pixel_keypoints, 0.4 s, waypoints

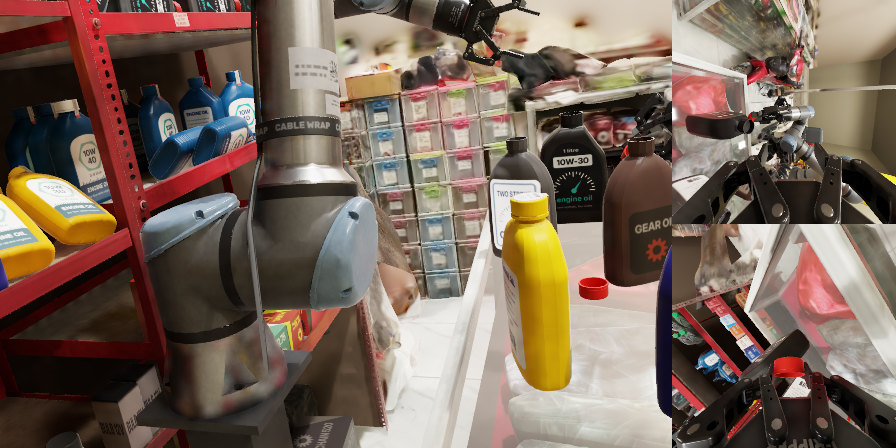R 542 -124 1072, -67 59 45, 35 79 -51, 47. L 346 -338 1066, 91 35 -21, 25 -88 -40, 73. Camera 380, -16 -95 -28

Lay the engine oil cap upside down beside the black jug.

R854367513792424517803446508 L628192500700182501683256499
